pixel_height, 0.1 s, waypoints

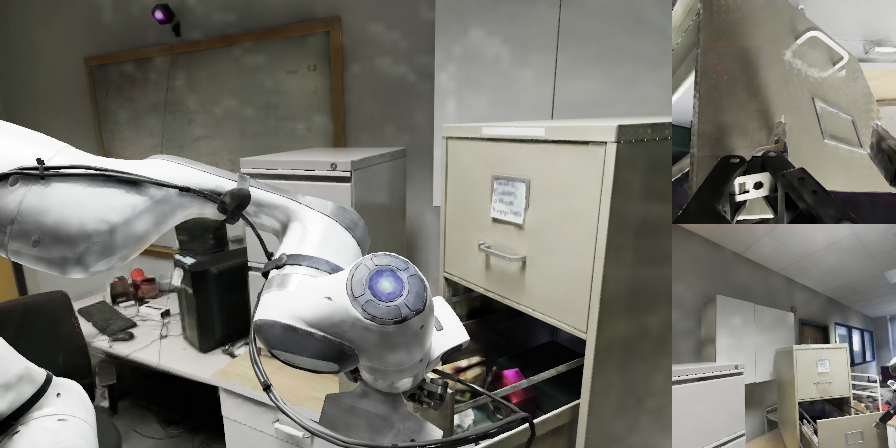R 74 403 583, 11 75 65, -92 -17 35, 65. Camera 795, -1 23 97, 100 3 0

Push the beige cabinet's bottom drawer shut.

R428377401501500498499
